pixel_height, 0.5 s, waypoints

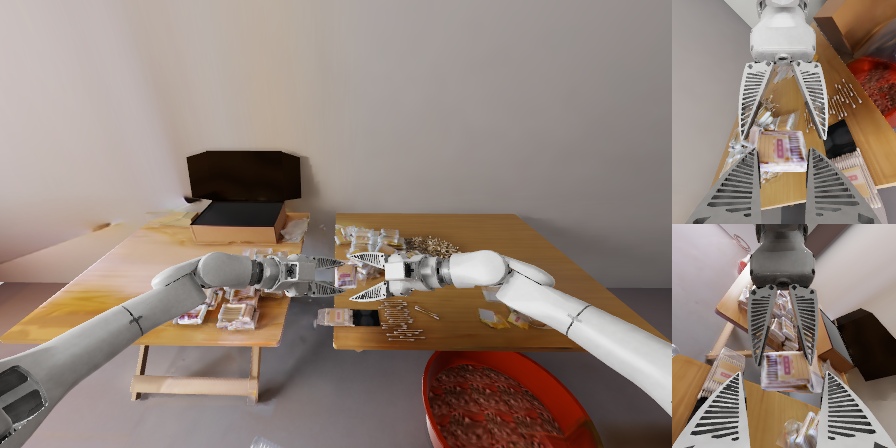R 50 501 579, -77 45 45, 0 -71 71, 103. L 8 501 580, 77 45 46, 0 71 -71, 64. Base. Camera 634, 0 50 87, 100 0 0

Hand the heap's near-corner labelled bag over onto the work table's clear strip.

R355277132500500500457 L340279130500500501484 B500500500
